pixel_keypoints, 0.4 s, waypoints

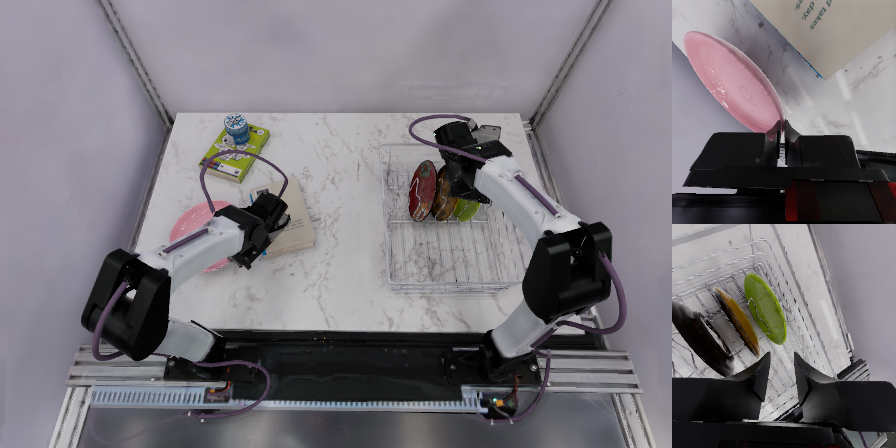R 321 -68 919, 50 -2 86, 84 24 -48, 34. L -242 76 948, -30 14 94, 70 71 12, 5. Camera 928, -2 -51 -86

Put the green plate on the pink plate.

R626452499625452501652460498 L396553505391562500385554500
